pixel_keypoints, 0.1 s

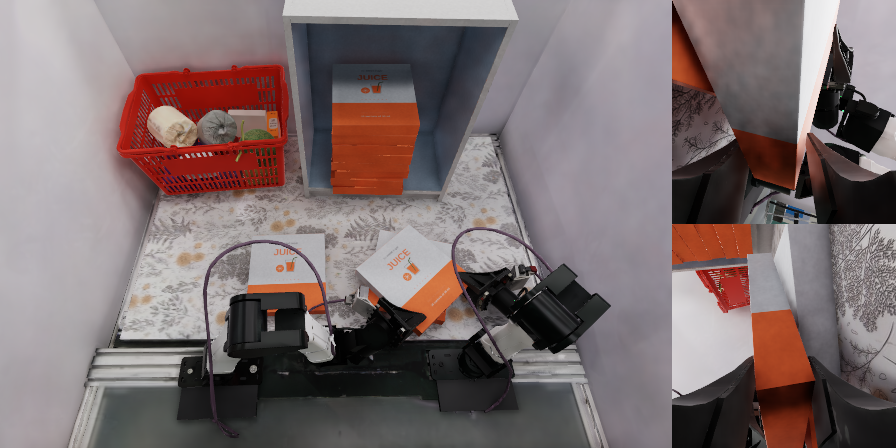R 329 144 969, -55 -59 59, 12 65 75, 40. L 196 237 911, 74 -37 57, 21 -67 -71, 44. Camera 962, 0 -52 -86

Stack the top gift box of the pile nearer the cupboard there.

R662632500626579516624585485 L546684500580641519577647485
